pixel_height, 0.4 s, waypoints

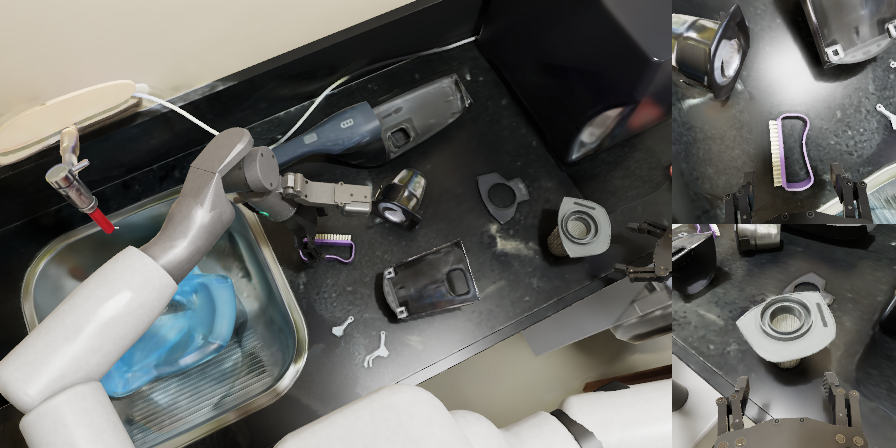R 484 901 295, -79 50 36, 42 1 91, 71. L -26 910 323, 38 92 -2, -4 0 -100, 71. Camera 997, 0 94 35, 100 0 0

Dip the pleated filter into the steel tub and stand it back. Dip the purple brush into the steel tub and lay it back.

R635243118501500500501 L320231098500500500501
